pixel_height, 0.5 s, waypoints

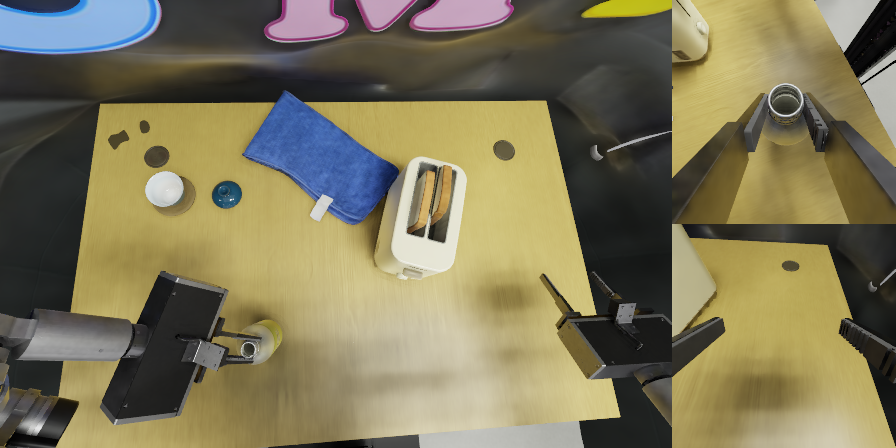R 482 569 36, -2 61 79, 100 -3 5, 92. L -105 529 -76, 56 81 -17, -30 1 -95, 28. Camera 731, 6 97 23, 100 -6 0

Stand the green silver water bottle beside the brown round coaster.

R571280162 L216246229518453501484
